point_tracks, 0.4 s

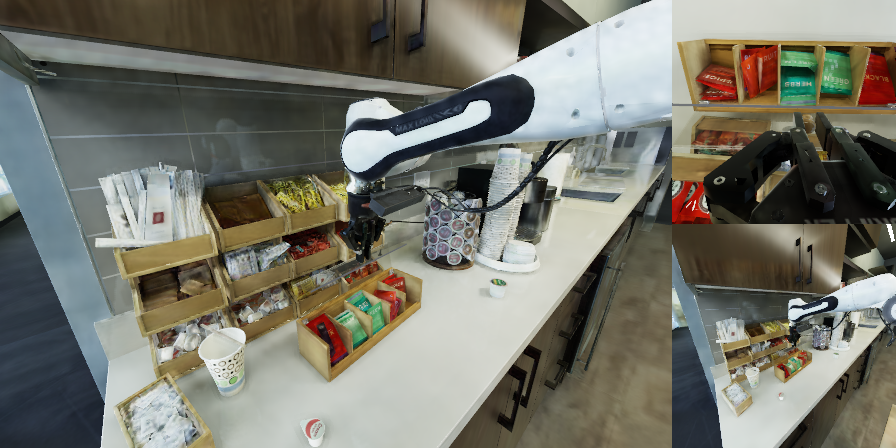R 68 78 639, 3 92 39, -74 28 -61, 19. Camera 493, -4 -95 -32
0: (364.3, 209.8, 0.592)
1: (368.8, 252.9, 0.651)
2: (358.0, 258.5, 0.628)

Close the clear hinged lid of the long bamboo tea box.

0: (373.0, 214.5, 0.576)
1: (370.3, 257.5, 0.637)
2: (364.8, 260.6, 0.625)
